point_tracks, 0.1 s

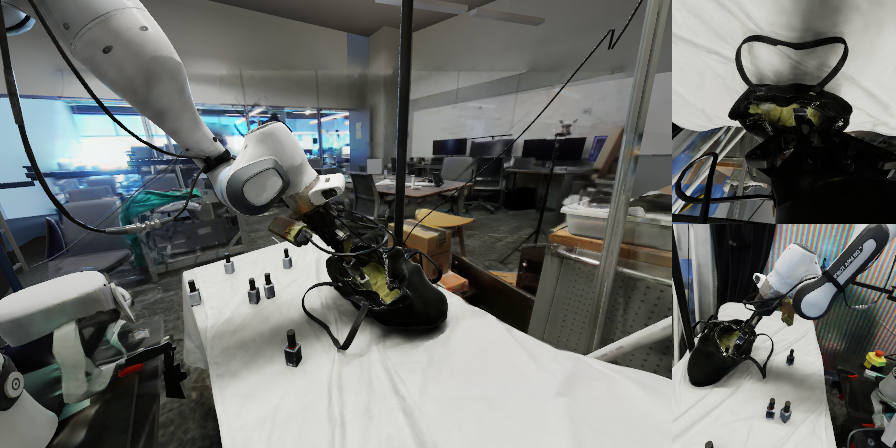R 22 79 599, 46 75 47, -55 -17 81, 17. Camera 435, -4 -95 -30
0: (321.3, 219.1, 0.542)
1: (349.0, 257.1, 0.584)
2: (340.5, 253.1, 0.614)

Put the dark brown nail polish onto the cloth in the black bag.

0: (330.0, 220.7, 0.553)
1: (355.5, 256.7, 0.600)
2: (350.8, 254.6, 0.617)
